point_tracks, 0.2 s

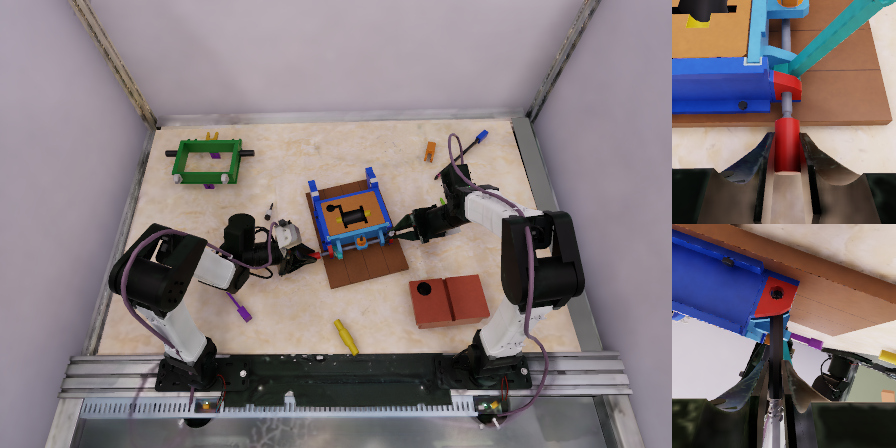R 141 25 983, -62 29 73, 26 95 -16, 10. L -59 77 1005, 94 -10 33, 25 84 -49, 18. Camera 945, -3 -49 -87
0: (434.1, 219.8, 0.895)
1: (392.8, 228.4, 0.985)
2: (396.2, 240.3, 0.981)
10: (263.3, 261.3, 0.966)
11: (313.7, 262.0, 0.996)
12: (310.2, 248.5, 1.014)

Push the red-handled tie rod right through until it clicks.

0: (434.1, 219.8, 0.895)
1: (393.3, 230.5, 0.984)
2: (395.6, 238.4, 0.981)
10: (264.1, 260.3, 0.966)
11: (314.4, 260.8, 0.996)
12: (311.2, 248.4, 1.014)
